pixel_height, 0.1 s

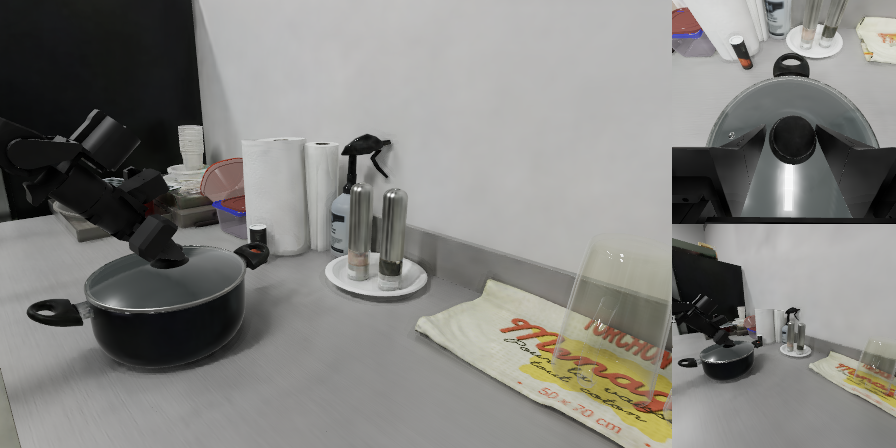R -269 251 618, 48 72 50, 72 1 -69, 58. Camera 404, 1 31 95, 100 -3 0

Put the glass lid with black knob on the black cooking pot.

R166245161500500499512
